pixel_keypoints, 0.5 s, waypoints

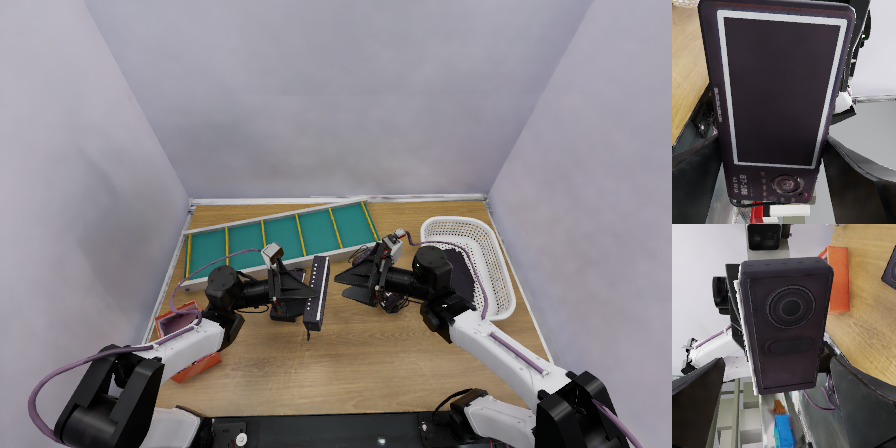R 20 133 695, -93 -18 32, 18 53 83, 86. L -52 166 697, 98 -16 10, -1 -58 -81, 77. Camera 887, -1 -62 -78

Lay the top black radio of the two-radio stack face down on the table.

R560603503502570500510597501 L423625499475599508478619489
